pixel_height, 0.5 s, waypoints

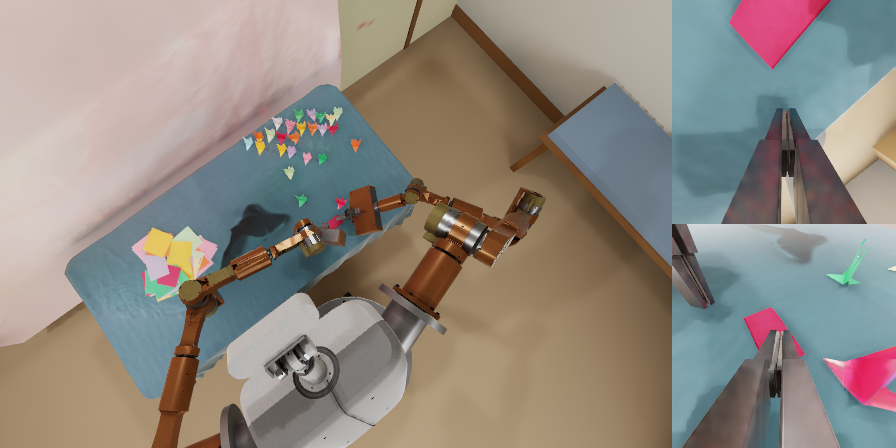R 21 1239 265, -80 59 -12, -16 0 99, 0. L -21 1237 179, 24 97 -3, 96 -24 -11, 0. Camera 1269, 0 98 19, 100 0 0

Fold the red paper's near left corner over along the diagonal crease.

R340219024500500500500 L328242025499500499500
